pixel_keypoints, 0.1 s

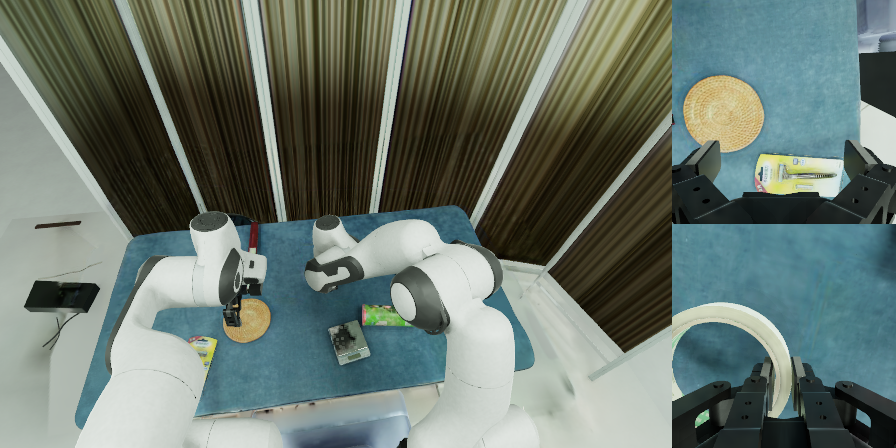R -26 214 1237, -1 67 74, 32 71 -63, 12. L -247 217 923, -2 68 73, 2 73 -68, 85. Camera 1139, 1 -66 -75

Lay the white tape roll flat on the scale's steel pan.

R497576463496602463498610469
